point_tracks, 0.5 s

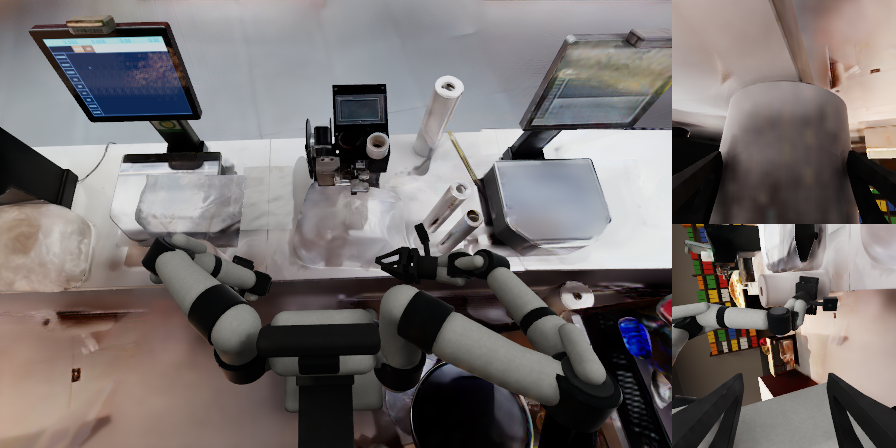R 119 102 866, -92 -3 39, 34 40 85, 58. L -355 177 1157, -57 6 82, -28 92 -26, 84. Camera 1208, -1 -35 -94
0: (431.6, 268.0, 0.820)
1: (379.3, 259.4, 0.833)
2: (386.2, 268.5, 0.899)
10: (243.6, 278.6, 1.059)
11: (225.7, 290.9, 1.144)
12: (236.7, 261.5, 1.171)

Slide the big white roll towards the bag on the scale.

0: (431.5, 268.1, 0.820)
1: (379.2, 259.5, 0.833)
2: (386.2, 268.6, 0.900)
10: (241.3, 276.9, 1.058)
11: (223.7, 288.1, 1.145)
12: (235.0, 259.3, 1.169)
